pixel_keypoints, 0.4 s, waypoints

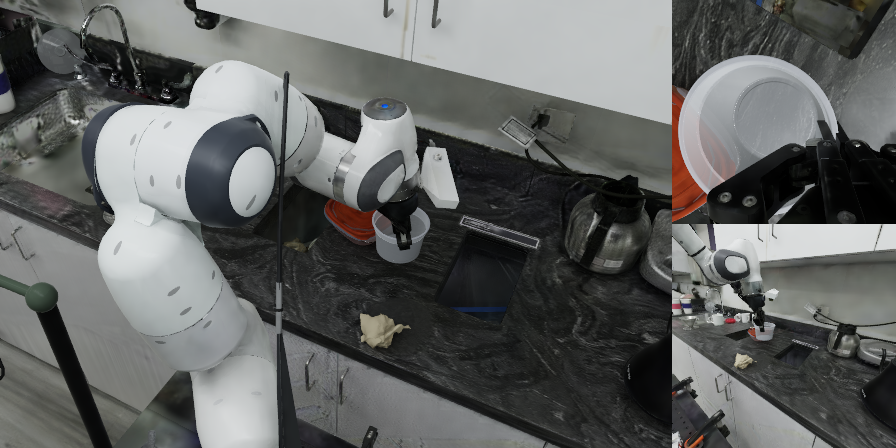R 134 38 1212, 18 64 75, 6 75 -66, 4. Camera 986, 0 -73 -68

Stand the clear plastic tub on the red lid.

R537417557544473551545483555
